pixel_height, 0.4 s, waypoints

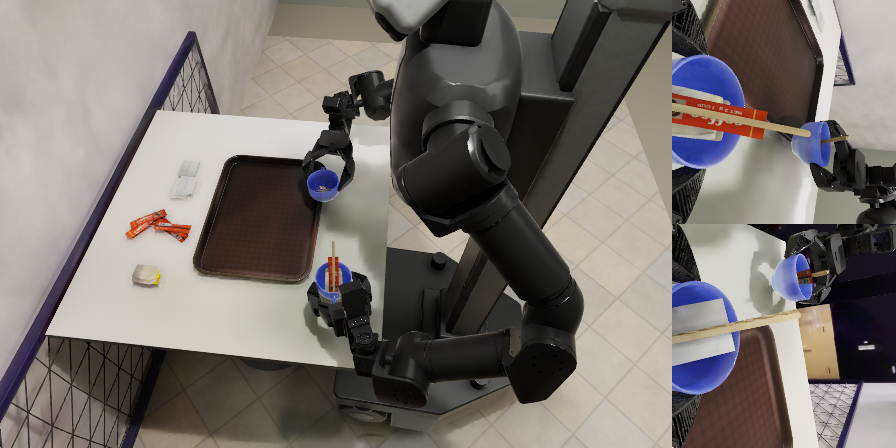R -38 967 814, -25 35 -90, -95 9 30, 84. L -10 976 550, -27 35 90, 96 -1 29, 84. Camera 1053, 0 81 59, 100 0 0

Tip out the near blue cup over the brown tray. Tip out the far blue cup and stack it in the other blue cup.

R307199091498509496485 L323273092500500502485
